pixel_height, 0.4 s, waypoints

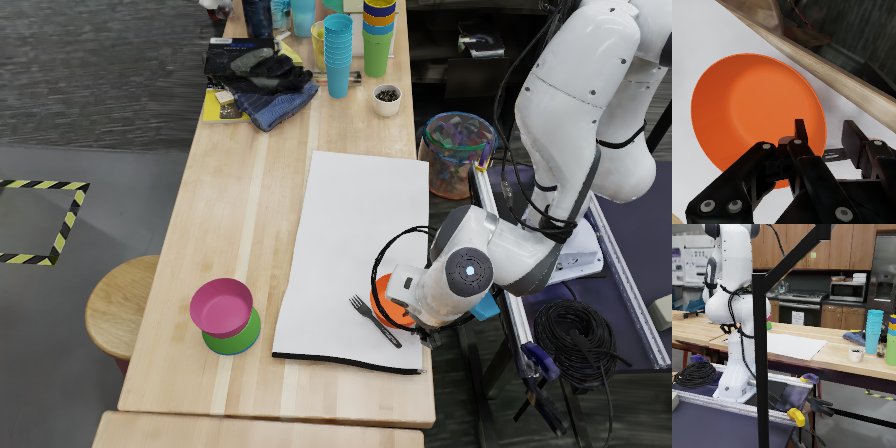R 152 965 491, -10 96 26, 38 28 -88, 36. Camera 1012, 0 80 61, 100 0 0

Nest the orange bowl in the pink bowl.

R414321048499500501501
